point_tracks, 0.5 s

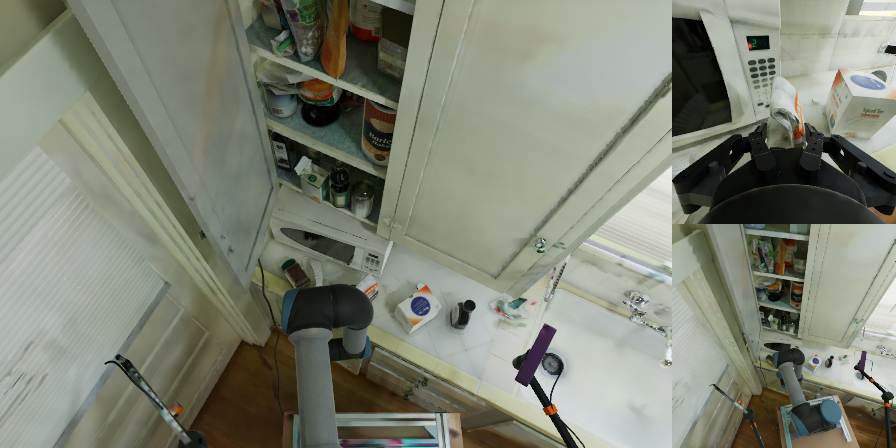R 84 259 1690, 64 -33 69, 69 65 -33, 57. Camera 1729, 0 -45 -89
0: (338.0, 309.4, 1.607)
1: (351.5, 287.2, 1.703)
2: (366.3, 301.7, 1.678)

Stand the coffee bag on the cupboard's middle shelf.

0: (334.6, 293.9, 1.497)
1: (352.4, 274.6, 1.588)
2: (360.1, 281.6, 1.576)
